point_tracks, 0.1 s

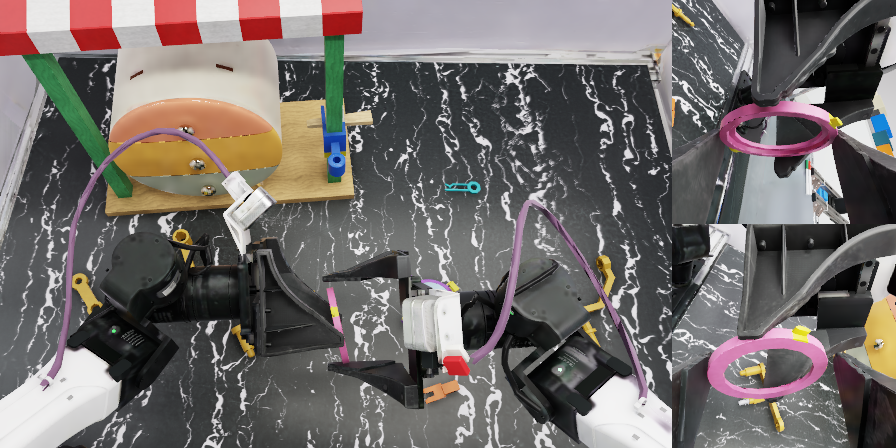R 3 102 614, -100 5 -3, -5 -100 1, 89. L -8 102 623, 100 -4 3, 3 6 -100, 79. Camera 853, 0 -44 -90
0: (453.9, 315.7, 0.617)
1: (341.9, 374.8, 0.614)
2: (336.3, 269.7, 0.614)
10: (214.1, 326.0, 0.619)
11: (329.5, 332.0, 0.573)
12: (327.8, 310.6, 0.672)

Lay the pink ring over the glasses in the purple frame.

0: (457.0, 316.4, 0.619)
1: (345.1, 374.8, 0.616)
2: (340.2, 269.7, 0.617)
10: (212.5, 323.6, 0.621)
11: (327.3, 323.2, 0.595)
12: (326.2, 311.1, 0.653)
